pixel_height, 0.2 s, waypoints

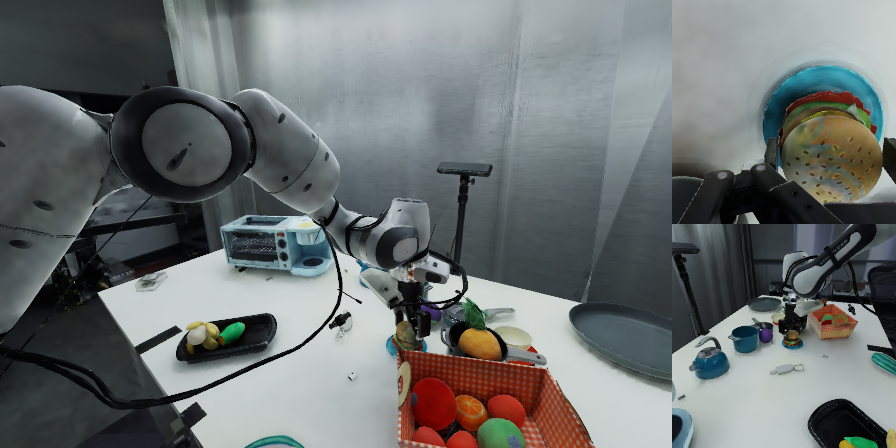R 149 474 578, 0 100 0, -32 0 95, 76. Camera 515, -2 29 96, 100 7 0

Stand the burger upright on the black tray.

R408334043499500500459
